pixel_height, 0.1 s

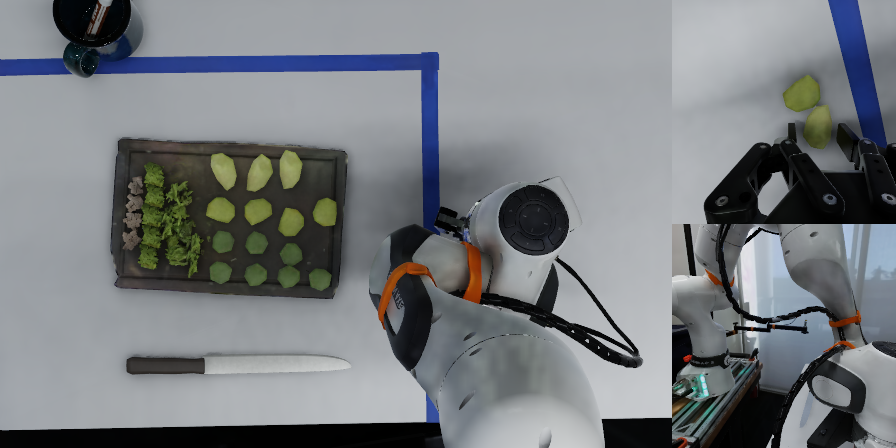R 198 1096 55, 2 100 0, -93 2 36, 48. Camera 1117, 0 100 7, 100 0 0

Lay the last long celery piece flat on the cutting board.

R473238013500500501501
